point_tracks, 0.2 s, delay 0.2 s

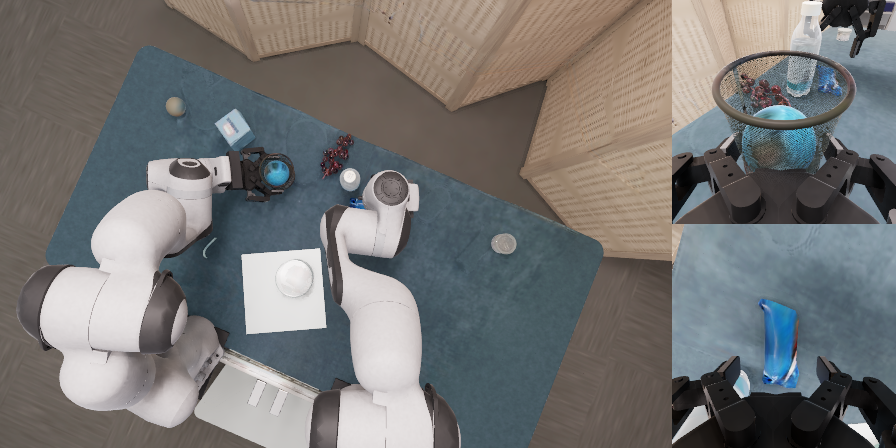R 104 -52 1129, -1 5 100, 0 100 -5, 81. L -157 -136 1130, 86 -8 51, 12 99 -4, 83. Camera 1200, 1 -5 -100
0: (378.9, 200.1, 1.009)
1: (373.7, 186.6, 1.132)
2: (374.0, 223.3, 1.127)
10: (235.8, 175.5, 1.069)
11: (280.9, 193.1, 1.128)
12: (276.6, 156.0, 1.132)

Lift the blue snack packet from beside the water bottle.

0: (384.2, 201.8, 1.034)
1: (378.4, 188.4, 1.157)
2: (378.9, 224.3, 1.152)
10: (235.8, 175.4, 1.069)
11: (280.0, 185.8, 1.129)
12: (277.4, 163.1, 1.131)
